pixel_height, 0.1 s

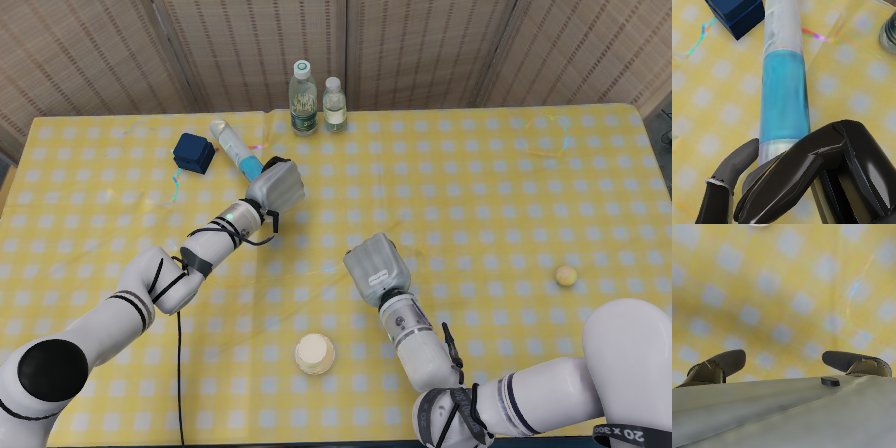R 60 745 219, 0 100 0, -53 0 85, 63, tips -16 88 130, -25 141 137, -30 87 92, -42 91 72, -59 88 68. L -137 756 406, -32 86 40, 84 7 53, 39, tips 5 92 120, 25 125 139, 32 81 94, 39 80 74, 53 87 60. Camera 872, -1 92 40, 100 1 0

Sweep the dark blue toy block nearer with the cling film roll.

R374282127500500500507t500500500i500500500 L268184120499499500461t500500500i500500500
